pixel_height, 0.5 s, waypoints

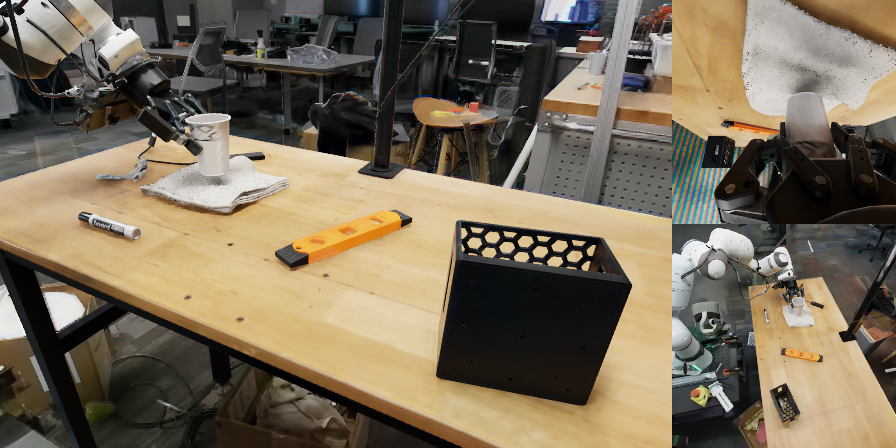R -224 241 774, 72 66 -19, 24 1 97, 61. Camera 327, 1 45 89, 100 -3 0

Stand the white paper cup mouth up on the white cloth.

R205148079501500499499
